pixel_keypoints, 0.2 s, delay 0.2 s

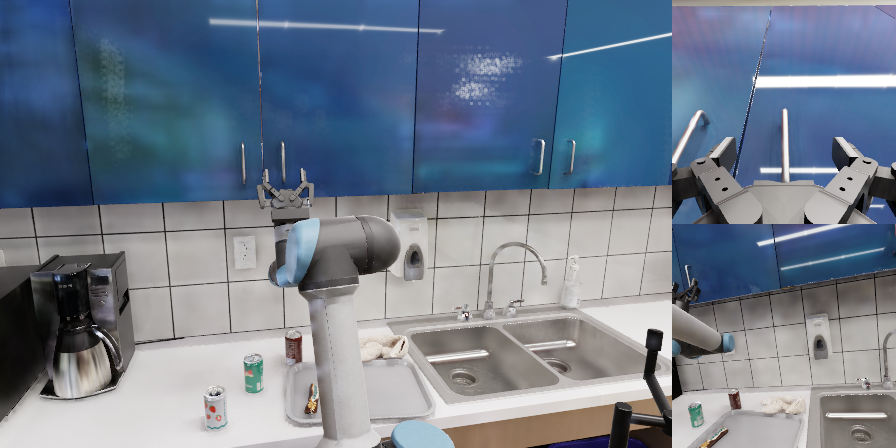R -137 -138 1216, -11 -95 29, 98 -5 20, 85. Camera 784, 0 -98 -22

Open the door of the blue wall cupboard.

R452485501430423502466422501
